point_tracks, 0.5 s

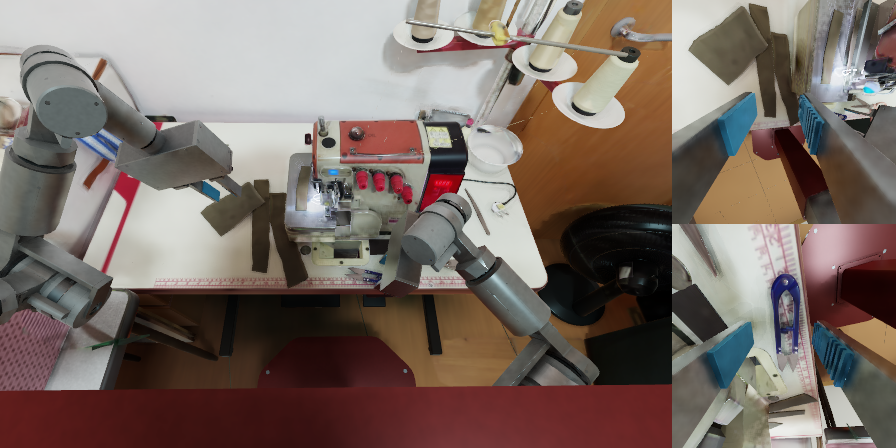R 105 111 716, -20 43 88, -25 84 -47, 53. L -212 -61 608, 30 34 89, 95 -17 -26, 38. Base. Head 0 60. Camera 709, 0 -49 -87
0: (403.5, 254.8, 0.611)
1: (385.9, 258.9, 0.734)
2: (379.9, 288.9, 0.699)
10: (177.9, 159.5, 0.501)
11: (238.0, 189.0, 0.601)
12: (211.5, 194.9, 0.616)
base: (0.000, 0.000, 0.000)
head: (0.000, 1.046)

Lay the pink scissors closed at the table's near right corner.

0: (468.0, 246.2, 0.610)
1: (441.3, 250.3, 0.734)
2: (433.4, 278.7, 0.701)
10: (177.8, 159.4, 0.501)
11: (237.7, 189.0, 0.601)
12: (211.7, 194.8, 0.616)
head: (0.000, 1.044)
